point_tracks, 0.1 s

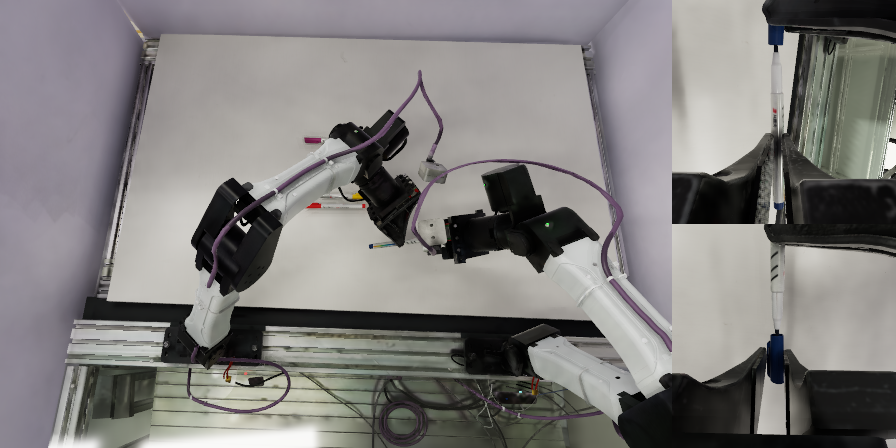R 214 27 789, -58 12 81, -14 -99 5, 13. L 126 26 793, 65 64 40, 10 46 -88, 9. Camera 880, -1 -30 -96
0: (502.3, 231.4, 0.692)
1: (447.5, 246.5, 0.788)
2: (444.9, 229.5, 0.790)
10: (362.1, 196.3, 0.745)
11: (402.6, 241.0, 0.781)
12: (399.0, 233.8, 0.806)

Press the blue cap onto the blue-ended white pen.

0: (487.3, 232.6, 0.690)
1: (432.0, 244.3, 0.784)
2: (430.4, 234.0, 0.784)
10: (364.0, 195.2, 0.743)
11: (404.6, 238.3, 0.783)
12: (402.3, 233.2, 0.800)
